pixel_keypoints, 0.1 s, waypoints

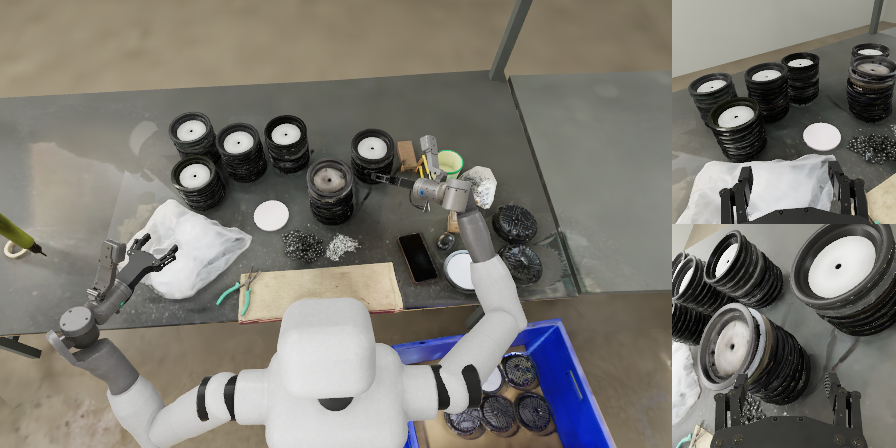R 141 -136 1220, -62 -26 74, 76 4 65, 72. L -435 48 1026, 36 -66 66, 93 34 -16, 72. Camera 1202, -2 -49 -87

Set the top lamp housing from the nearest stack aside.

R559429486520424498544426491
